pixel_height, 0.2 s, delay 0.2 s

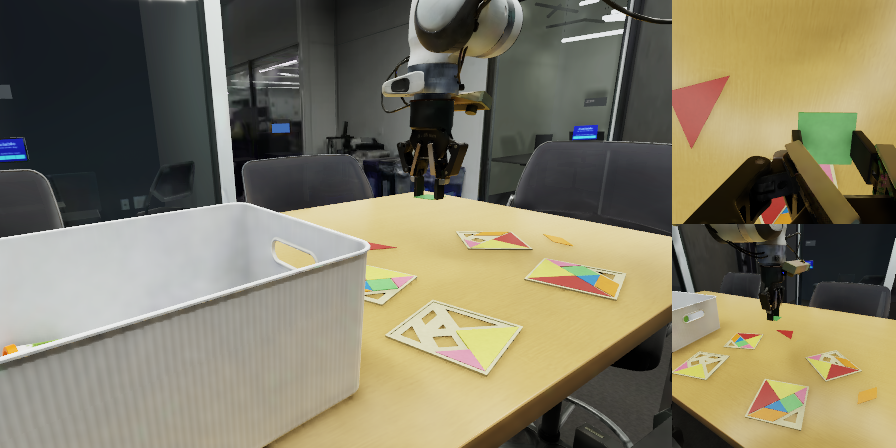R 170 133 723, 0 100 -2, 65 -2 -76, 41. Camera 273, 0 26 97, 100 2 0

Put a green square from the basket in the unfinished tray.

R444199118502499500459
